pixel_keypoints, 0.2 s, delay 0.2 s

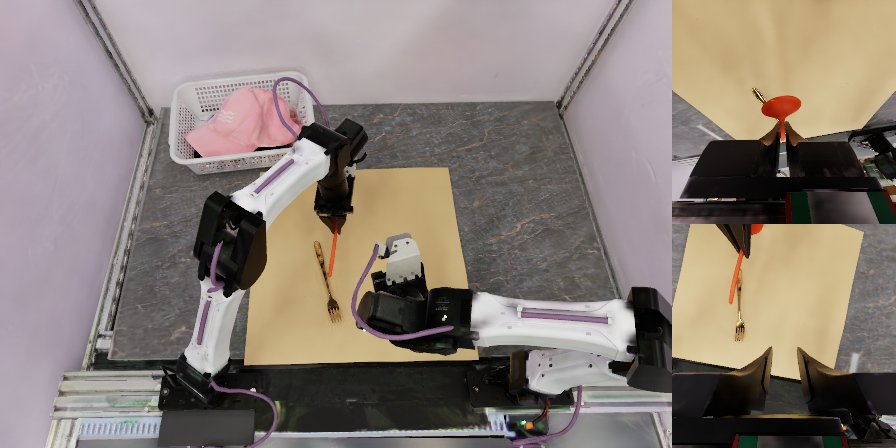R 113 130 855, -11 -35 93, 97 -25 3, 38. L 2 5 980, 12 46 88, 98 7 -17, 6. Camera 963, -2 -48 -88

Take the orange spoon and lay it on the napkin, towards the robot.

R532666551516598535542597531 L515483455529518463520519462
